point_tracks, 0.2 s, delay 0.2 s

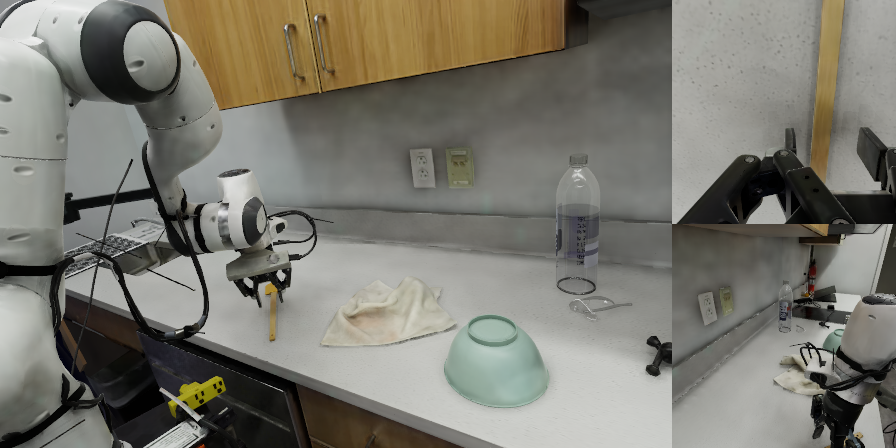R -162 189 999, 14 86 49, -98 20 -8, 50. Camera 506, -17 -93 -32
0: (259.3, 260.7, 0.941)
1: (284.5, 297.2, 1.002)
2: (256.6, 303.3, 0.997)

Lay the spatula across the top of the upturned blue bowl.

0: (260.0, 268.7, 0.937)
1: (285.8, 304.2, 0.999)
2: (257.7, 310.4, 0.995)
